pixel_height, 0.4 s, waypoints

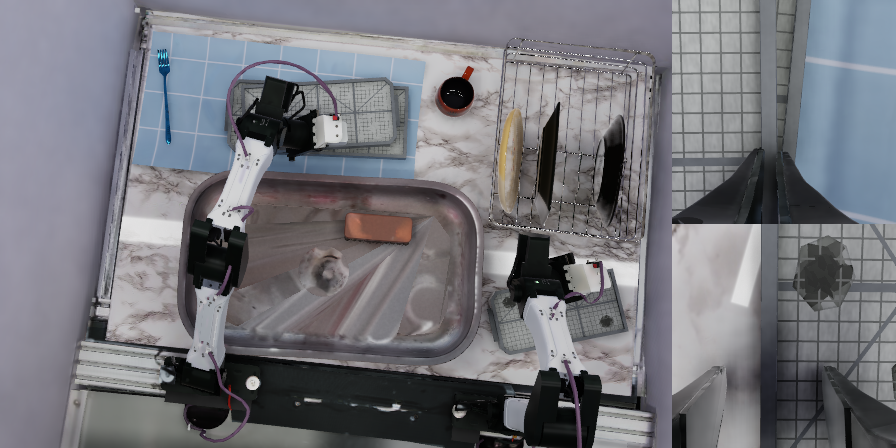R 452 1476 83, 69 71 13, 21 -3 -98, 43. L -35 1454 371, 71 70 4, 6 0 -100, 7. Camera 1505, 0 99 14, 100 0 0

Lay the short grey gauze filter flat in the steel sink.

R554282022500501501457 L320144059500500500523
